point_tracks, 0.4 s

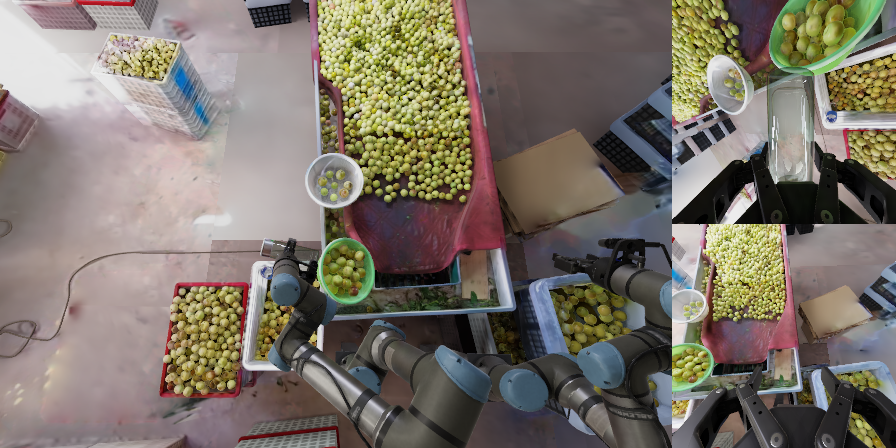R 650 91 868, 2 -20 98, 100 2 -2, 88. L -168 98 1095, -11 -23 97, -29 94 19, 63. Camera 1432, 0 -28 -96
0: (605.9, 271.9, 0.750)
1: (550.7, 256.4, 0.869)
2: (590.1, 257.1, 0.867)
10: (286.6, 264.1, 0.978)
11: (285.0, 263.0, 1.102)
12: (291.2, 241.0, 1.087)

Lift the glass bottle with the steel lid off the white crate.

10: (305.5, 227.1, 1.034)
11: (299.5, 222.6, 1.150)
12: (303.9, 212.0, 1.142)
